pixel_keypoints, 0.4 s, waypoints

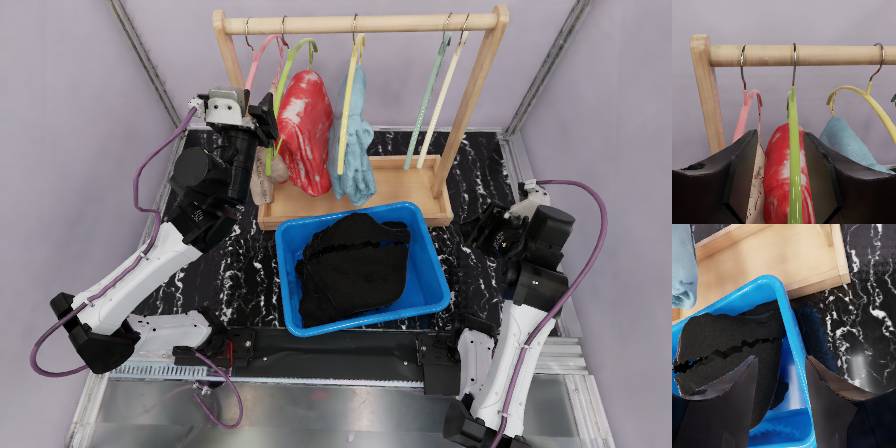R 290 10 784, -14 -49 86, 91 28 31, 40. L -139 -222 641, 14 -98 14, 99 13 -12, 39. Camera 972, -1 -50 -87

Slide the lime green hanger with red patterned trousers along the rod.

R664555500625502502645512499 L415407524447317530413310529
